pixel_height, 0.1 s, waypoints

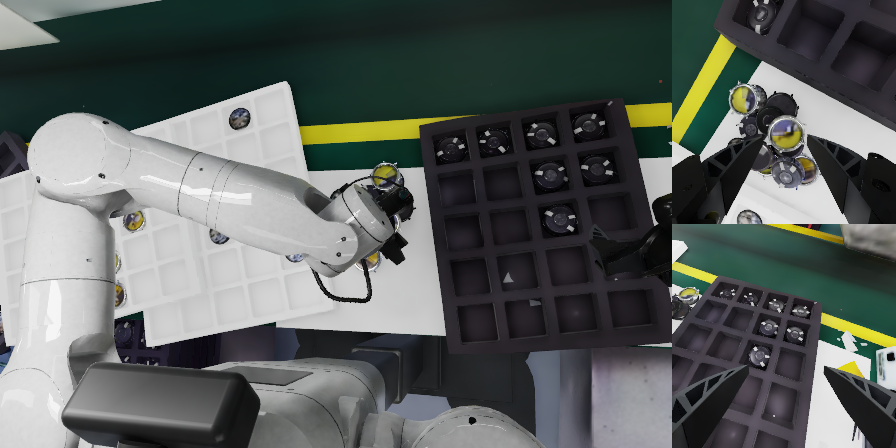R 223 719 110, -18 82 55, 94 -2 34, 89. L -138 799 140, 2 98 21, 58 16 -80, 64. Camera 865, -26 95 17, 96 27 0

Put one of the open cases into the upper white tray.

L385222043499500500499
